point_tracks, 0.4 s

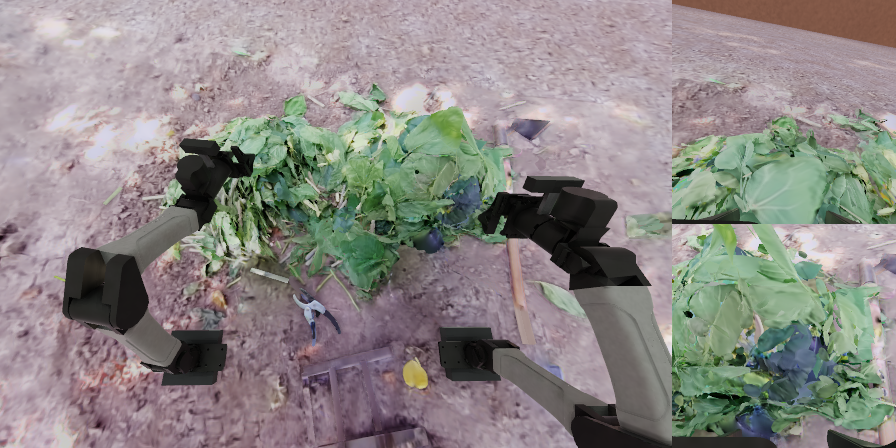R 407 -13 613, -1 -47 88, 100 1 2, 74. L -293 -211 752, 24 -84 49, 96 15 -22, 73. Camera 838, 2 -32 -95
0: (529.9, 245.0, 0.508)
1: (477.7, 218.9, 0.612)
2: (514.1, 219.3, 0.614)
10: (224.2, 185.5, 0.693)
11: (255.6, 157.8, 0.742)
12: (229.2, 155.2, 0.763)

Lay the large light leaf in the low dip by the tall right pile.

0: (529.9, 245.0, 0.508)
1: (477.6, 218.9, 0.613)
2: (514.1, 219.3, 0.614)
10: (225.2, 184.0, 0.696)
11: (256.6, 156.6, 0.746)
12: (230.3, 154.1, 0.767)
